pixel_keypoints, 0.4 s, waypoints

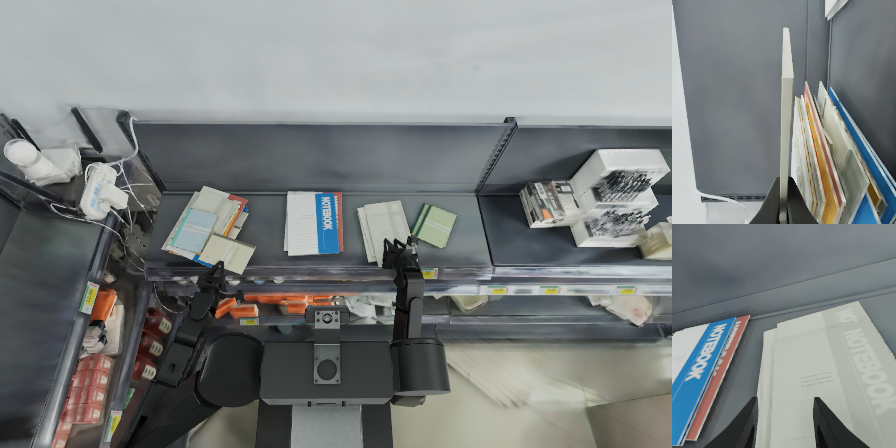R 178 59 1282, -25 -67 70, 92 6 38, 33. L -355 125 1214, 18 -83 52, -6 52 85, 3. Camera 1238, 3 -50 -87

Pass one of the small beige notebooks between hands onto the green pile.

R571564507544523486550527498 L412594508426542500426539506
